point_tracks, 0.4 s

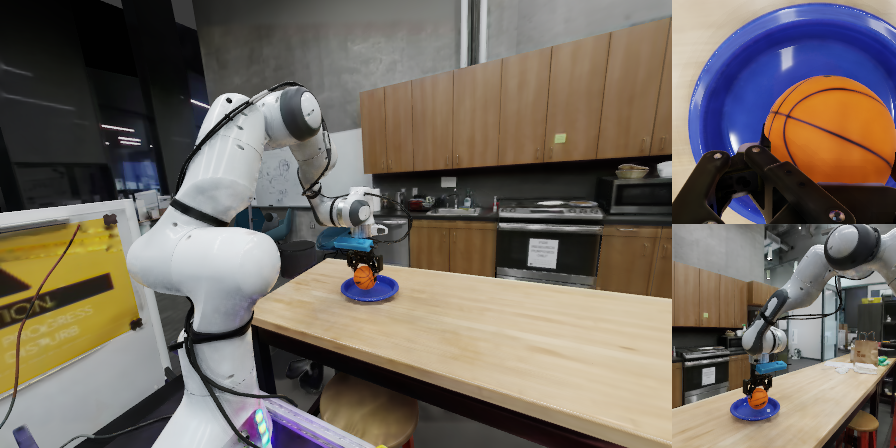R 110 206 996, 7 98 19, -80 -6 60, 76. Camera 477, -9 -97 -21
0: (363.6, 248.2, 0.973)
1: (376.8, 281.3, 0.967)
2: (354.6, 276.7, 1.024)

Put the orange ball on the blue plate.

0: (364.2, 253.1, 0.980)
1: (373.5, 284.9, 0.986)
2: (359.4, 281.9, 1.022)
